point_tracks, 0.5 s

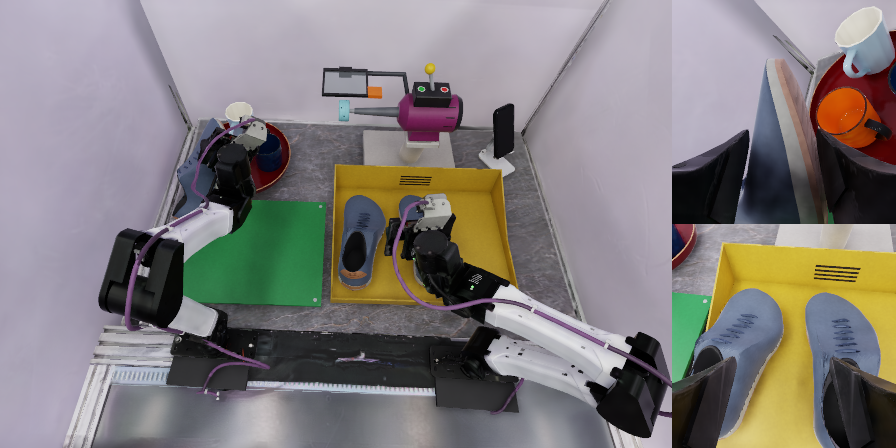R 162 10 819, -14 -66 74, 99 -8 12, 83. L -291 -190 881, -38 -76 53, 69 14 71, 60. Camera 903, 2 -50 -86
0: (424.3, 267.8, 0.730)
1: (385.1, 230.3, 0.813)
2: (428.9, 226.6, 0.826)
10: (227.6, 180.3, 0.818)
11: (231.4, 150.7, 0.909)
12: (201.1, 141.1, 0.853)

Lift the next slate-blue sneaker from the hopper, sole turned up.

0: (441.0, 278.4, 0.725)
1: (402.5, 243.5, 0.821)
2: (447.1, 240.2, 0.825)
10: (225.4, 200.3, 0.847)
11: (209.3, 176.4, 0.925)
12: (198.7, 168.4, 0.890)
